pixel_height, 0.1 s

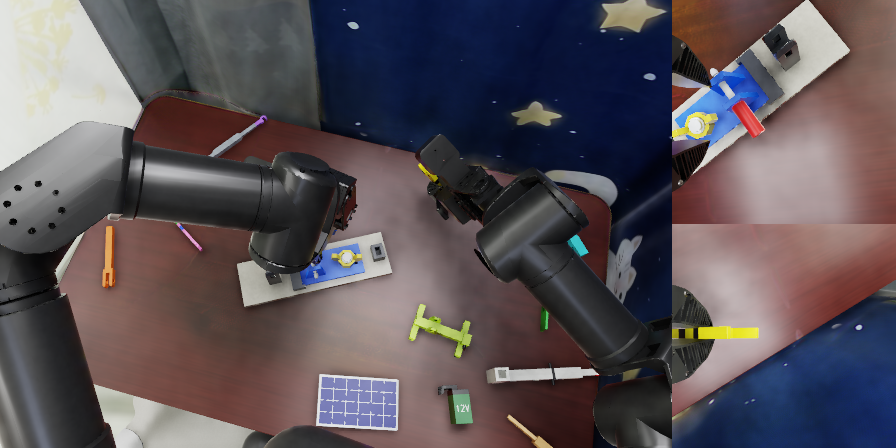R 189 879 413, -19 83 53, 69 -27 67, 8. L -24 857 295, 1 100 0, 43 0 90, 45. Camera 969, 0 93 36, 100 0 0

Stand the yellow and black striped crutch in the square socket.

R410186101524511527492 L322242112500500500501
